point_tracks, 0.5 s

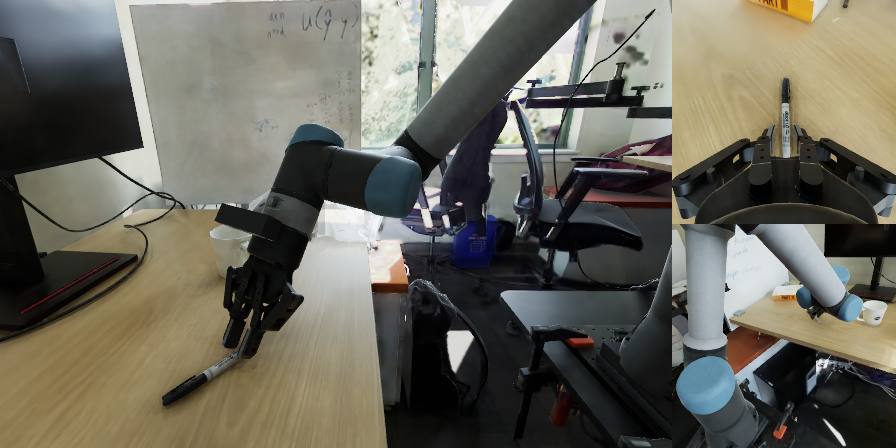R -124 151 454, -34 93 -15, -78 -19 59, 26. Camera 319, -1 -94 -33
0: (275.2, 252.6, 0.473)
1: (253.1, 345.2, 0.440)
2: (231.3, 331.8, 0.468)

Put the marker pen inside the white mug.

0: (274.4, 255.7, 0.474)
1: (252.1, 348.2, 0.442)
2: (230.5, 334.5, 0.469)
